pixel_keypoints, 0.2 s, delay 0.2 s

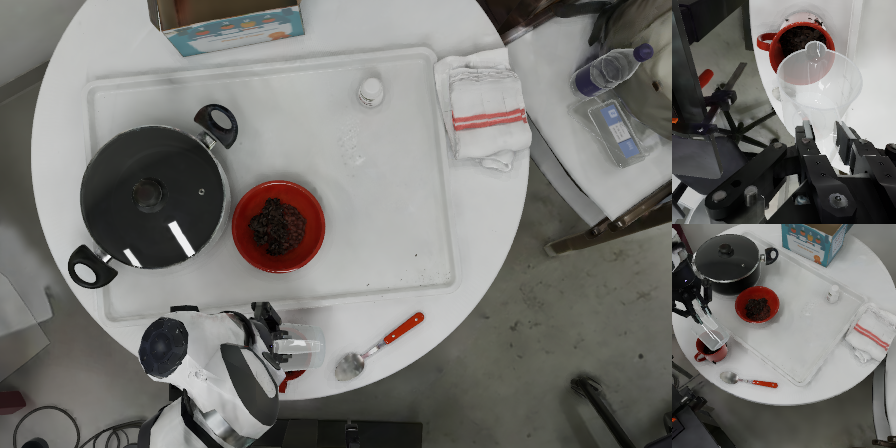R -80 188 1256, 35 14 93, -1 -99 16, 24. Camera 1485, 0 -8 -100

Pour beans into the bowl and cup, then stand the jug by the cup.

R419663493416681499412663496
